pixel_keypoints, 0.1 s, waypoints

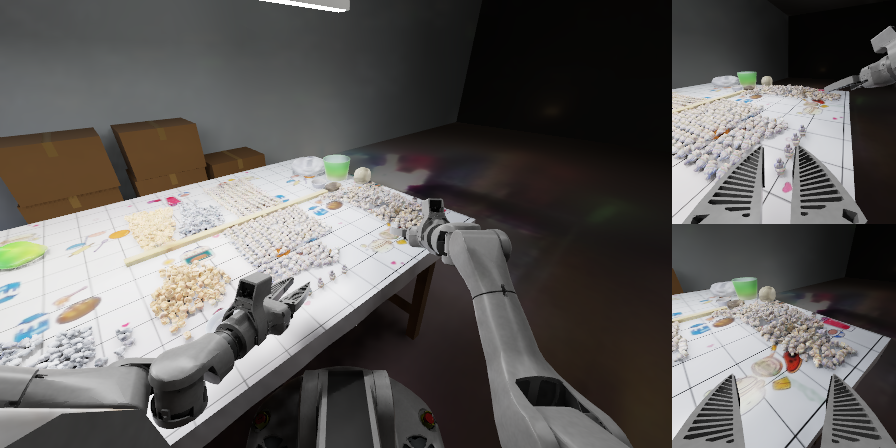R 244 21 879, -2 -5 100, 100 1 2, 119. L -94 152 680, 36 -20 91, 93 19 -33, 39. Base. Camera 558, 0 -86 -51

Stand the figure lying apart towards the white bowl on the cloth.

done
